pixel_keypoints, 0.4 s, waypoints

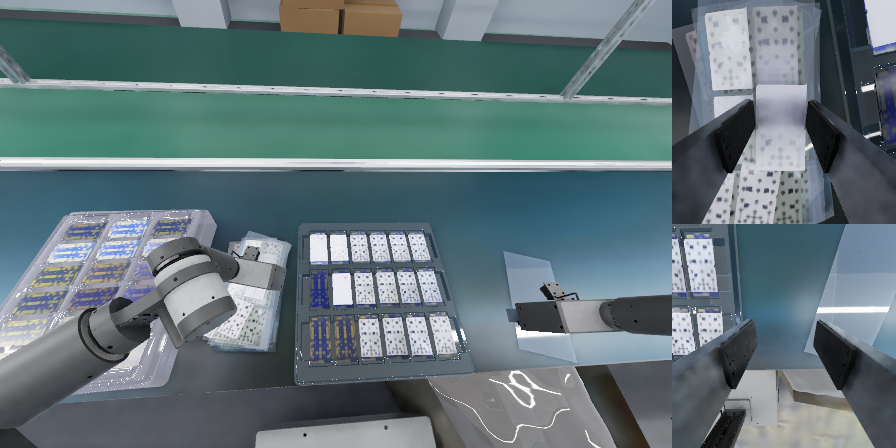R 380 181 518, -7 33 94, 100 -1 8, 48. L -176 118 596, 4 26 96, 98 16 -8, 42. Camera 620, 7 -56 -83

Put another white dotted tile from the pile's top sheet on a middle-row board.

R748636500672636500706634501 L426570492454580495430574493
